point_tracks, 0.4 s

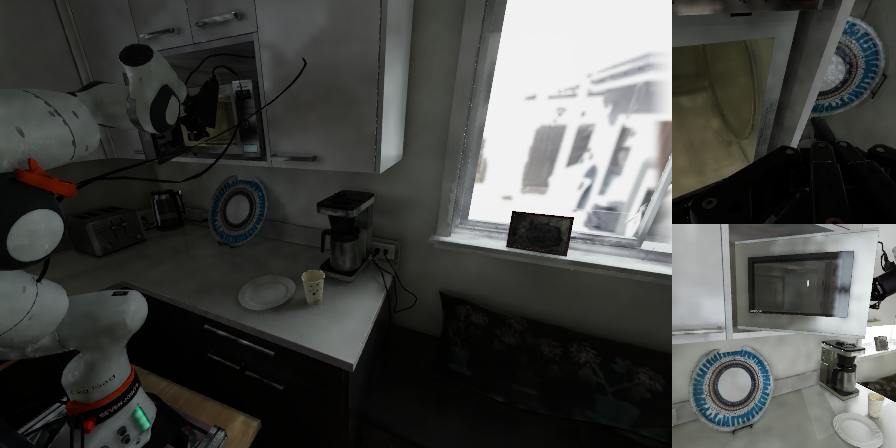R -449 -309 890, -6 16 99, -2 99 -16, 0. Camera 644, -2 -93 -36
0: (187.9, 114.1, 0.772)
1: (205.6, 131.4, 0.891)
2: (205.0, 136.9, 0.888)

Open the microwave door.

0: (189.9, 108.3, 0.782)
1: (205.6, 124.9, 0.901)
2: (205.7, 130.4, 0.899)
